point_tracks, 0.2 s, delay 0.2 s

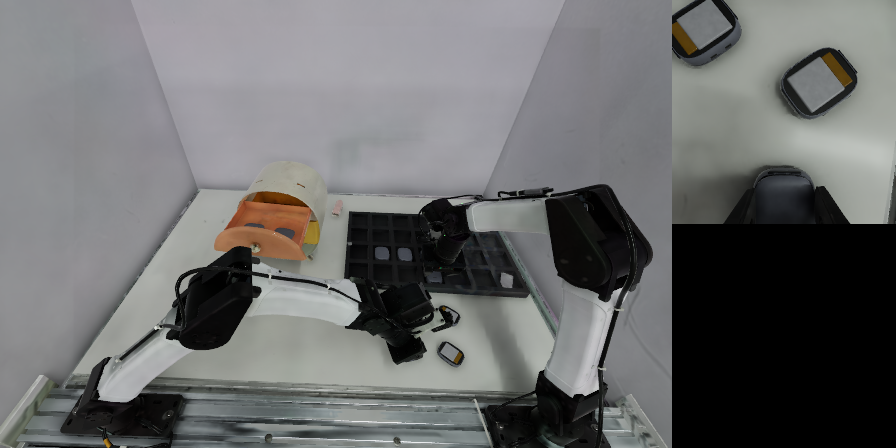R 276 137 818, 0 63 77, -100 -5 4, 43. L 176 279 667, 51 58 64, 21 64 -74, 40. Camera 672, 2 -75 -66
0: (447.5, 248.4, 0.725)
1: (446.1, 273.5, 0.817)
2: (423.4, 272.2, 0.819)
10: (392.9, 328.1, 0.590)
11: (418.6, 359.4, 0.645)
12: (408.0, 334.4, 0.689)

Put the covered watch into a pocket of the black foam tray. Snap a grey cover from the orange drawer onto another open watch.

0: (447.5, 248.4, 0.725)
1: (448.4, 273.6, 0.817)
2: (421.1, 272.1, 0.819)
10: (388.5, 334.1, 0.601)
11: (410.2, 364.9, 0.659)
12: (401.1, 341.6, 0.700)
